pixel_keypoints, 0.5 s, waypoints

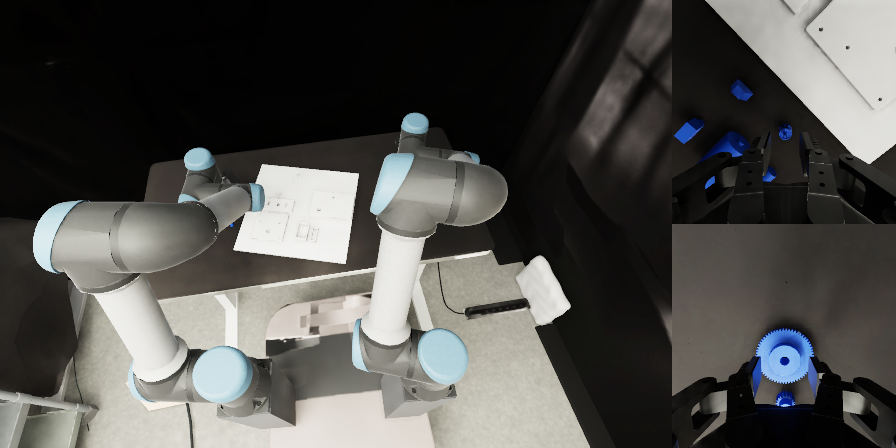R 239 -140 1291, 3 53 85, 99 11 -10, 42. L -370 -26 1235, 3 53 85, 60 67 -44, 27. Camera 1076, -2 -53 -85

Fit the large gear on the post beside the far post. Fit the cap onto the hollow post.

R570415515555447514576449513 L384466521397501522393490518
